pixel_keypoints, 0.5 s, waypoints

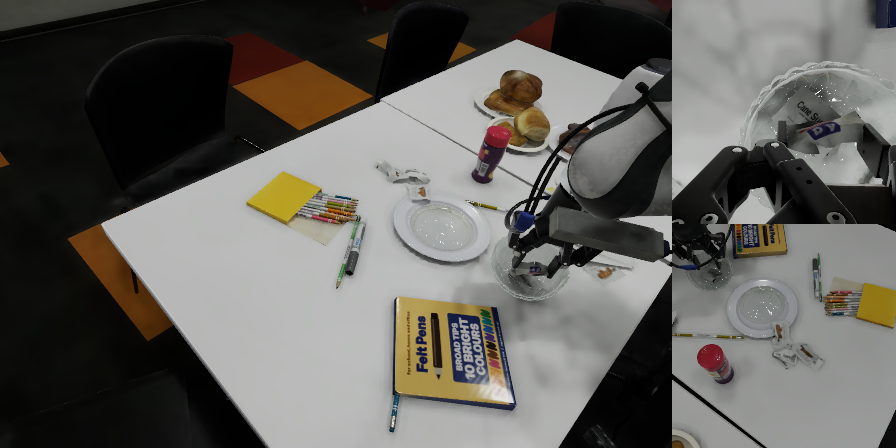R 328 71 730, -15 71 69, -96 -27 6, 55. Camera 591, 8 -71 -70

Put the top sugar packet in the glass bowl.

R730490519711572520676556518
